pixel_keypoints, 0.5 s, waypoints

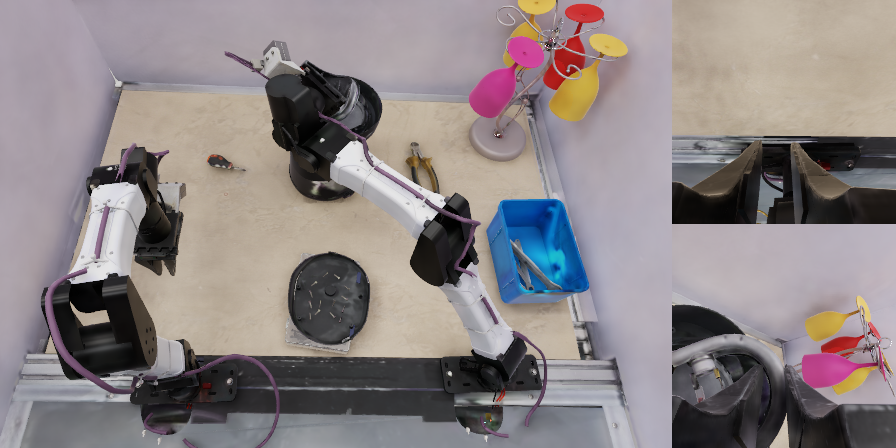R 10 -273 878, 34 -78 52, 59 -25 -76, 17. L -330 84 885, -4 47 88, 100 0 5, 19. Camera 956, 5 -46 -88

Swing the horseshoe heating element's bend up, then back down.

R495359520510304517518302539 L312524500344564500319564500
